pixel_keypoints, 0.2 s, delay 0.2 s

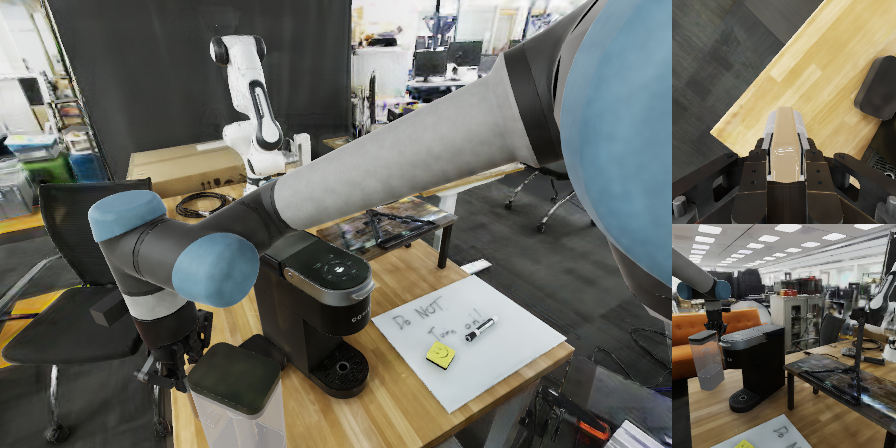R -230 237 513, 3 87 49, 35 -47 81, 21. Camera 682, -3 -87 -49

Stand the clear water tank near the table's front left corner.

R332643506349734522358718488
